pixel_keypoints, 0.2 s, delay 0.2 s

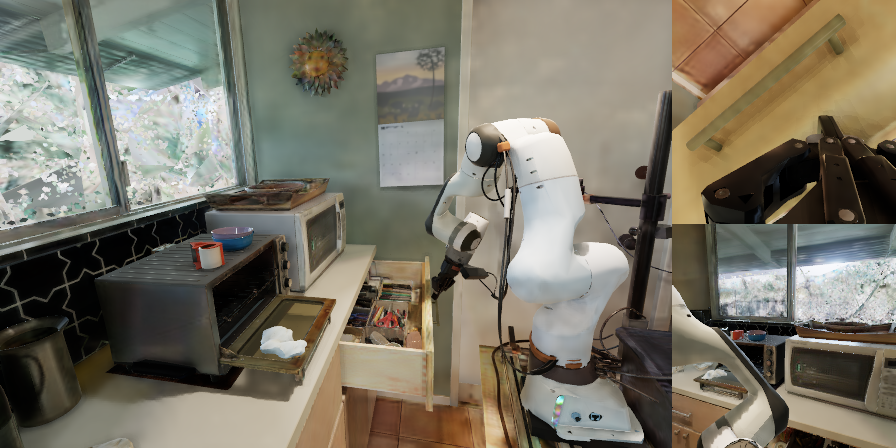R 380 277 1282, -37 88 30, -77 -10 -63, 0. Camera 757, -5 -97 -23

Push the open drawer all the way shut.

R594568518583607518580608518
